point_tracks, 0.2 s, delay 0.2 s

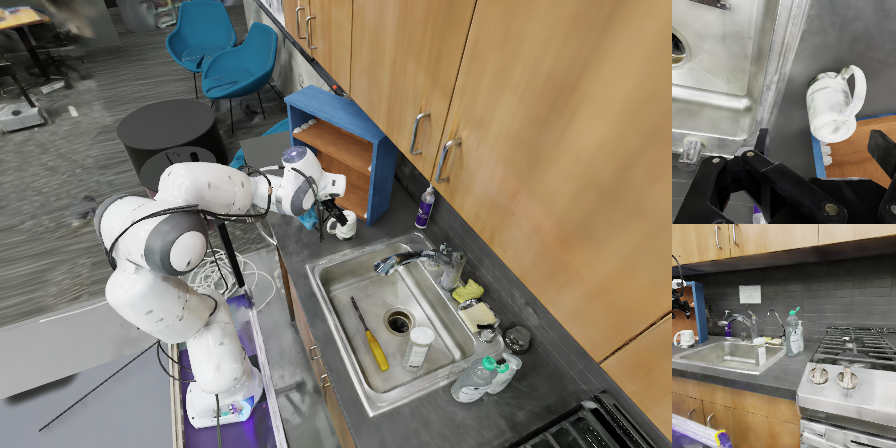R 1 -23 1181, 31 46 83, -58 -60 55, 85. Camera 1160, 0 -68 -73
0: (324.2, 198.6, 1.081)
1: (345.6, 226.5, 1.152)
2: (327.5, 208.3, 1.210)

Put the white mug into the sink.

0: (326.0, 191.6, 1.129)
1: (347.0, 218.5, 1.199)
2: (329.5, 201.5, 1.257)
